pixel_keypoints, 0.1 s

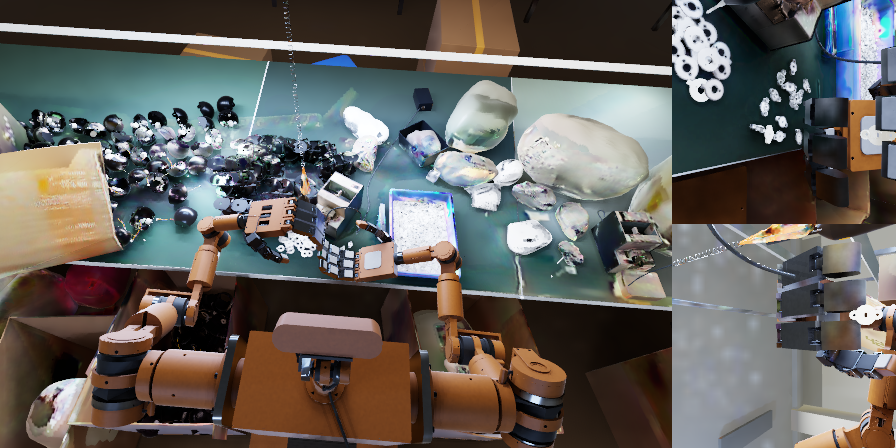R 49 36 1235, -40 -64 -65, 69 -68 25, 100, tips -131 -36 144, -207 -150 122, -186 -182 119, -157 -207 107. L -135 84 1222, 20 64 75, 76 -58 29, 88, tips -134 49 137, -181 149 124, -153 175 124, -127 200 113. Camera 1269, 2 -52 -86

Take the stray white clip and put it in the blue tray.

R528547499503533500526499497t500500500i500500500m500500500r500500500 L448504500471525499447552501t500500500i500500500m500500500r500500500
